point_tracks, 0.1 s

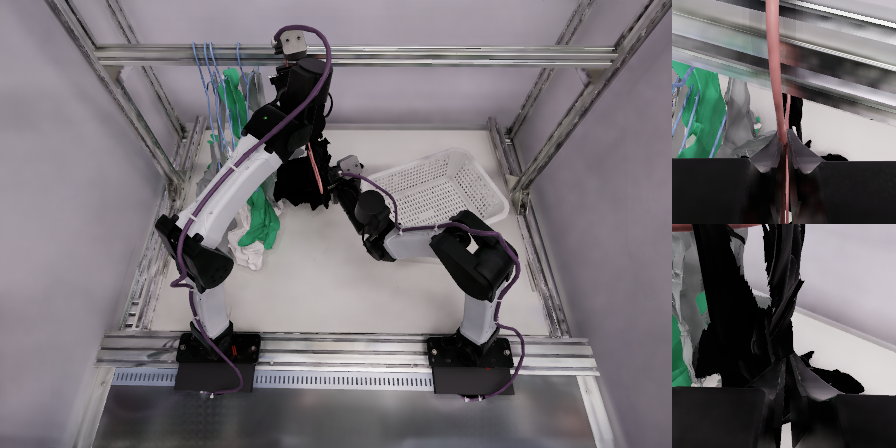R -17 -136 926, -48 -82 31, 88 -45 16, 4. L -92 -284 784, -27 -70 66, 96 -28 9, 4. Camera 957, -1 -50 -87
0: (352.9, 208.6, 0.889)
1: (325.1, 172.3, 0.924)
2: (333.5, 168.2, 0.928)
10: (304.6, 120.5, 0.706)
11: (298.2, 90.1, 0.786)
12: (287.4, 92.7, 0.783)

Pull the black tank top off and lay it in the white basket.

0: (357.9, 202.5, 0.879)
1: (337.1, 160.8, 0.909)
2: (344.7, 158.5, 0.912)
10: (306.0, 122.5, 0.706)
11: (299.6, 92.9, 0.787)
12: (290.5, 94.7, 0.785)
